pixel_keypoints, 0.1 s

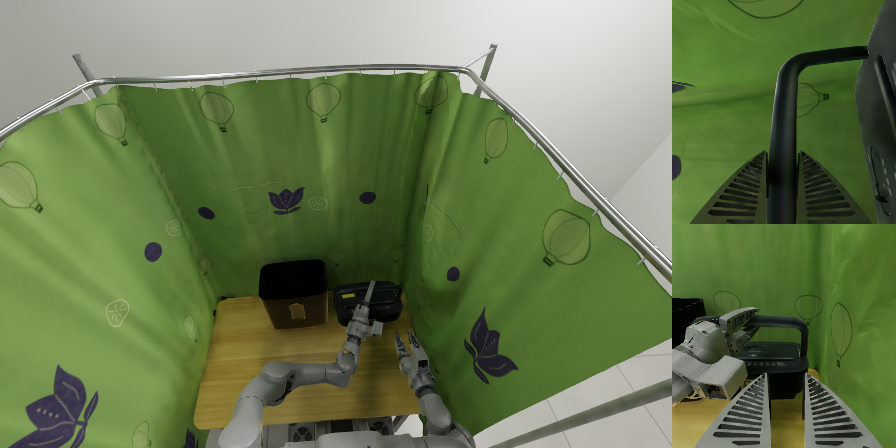R 264 434 1140, -9 -42 90, 99 -8 6, 40. L 160 275 1297, 35 -77 54, 0 57 82, 35. Camera 1428, -1 -69 -72

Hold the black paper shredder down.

R577703500558666500575664500 L529637514536603509537598518
